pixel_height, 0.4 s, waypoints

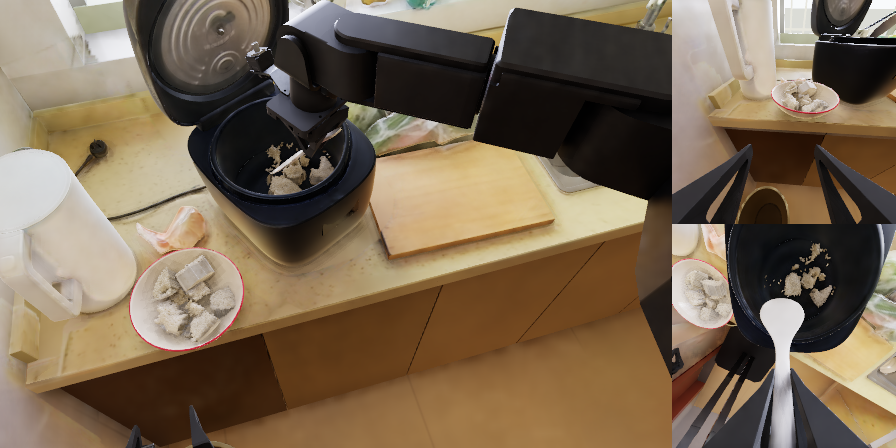R -32 486 458, -5 100 4, 65 0 76, 16. L -227 683 138, -33 24 91, 94 0 34, 70. Camera 773, 0 83 56, 100 0 0

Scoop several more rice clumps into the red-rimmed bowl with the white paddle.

R328163222491504490484 L165425089500500500500
